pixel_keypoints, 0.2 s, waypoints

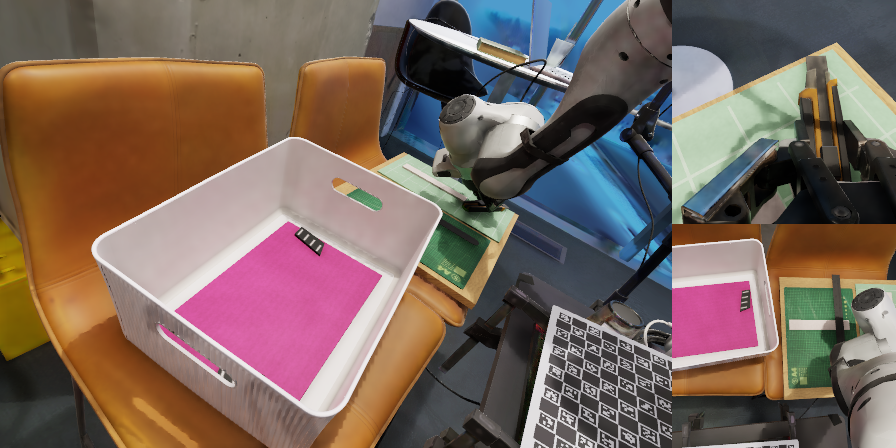R 390 -54 914, 48 46 74, 40 64 -66, 32. Camera 440, 27 -76 -60

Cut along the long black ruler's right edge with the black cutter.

R655400459651446456658453479
